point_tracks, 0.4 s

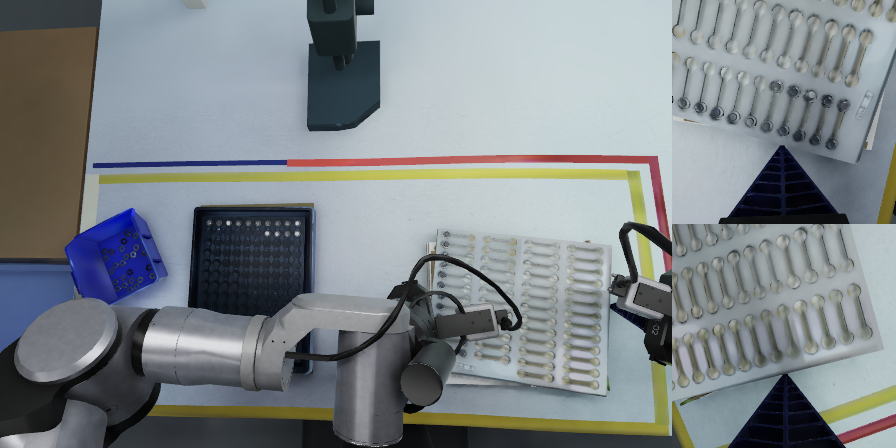R 416 124 610, -24 7 97, 36 -92 16, 0. L 139 148 639, 43 6 90, 16 98 -14, 0. Camera 717, -10 -14 -99
0: (705.6, 319.6, 0.494)
1: (614.1, 313.7, 0.608)
2: (617.5, 300.9, 0.612)
10: (404.3, 332.9, 0.531)
11: (426.7, 325.6, 0.638)
12: (424.2, 312.7, 0.641)

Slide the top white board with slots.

0: (701.0, 316.8, 0.495)
1: (609.6, 312.3, 0.609)
2: (612.7, 299.5, 0.613)
10: (409.3, 345.8, 0.527)
11: (431.4, 335.3, 0.634)
12: (428.3, 322.4, 0.637)
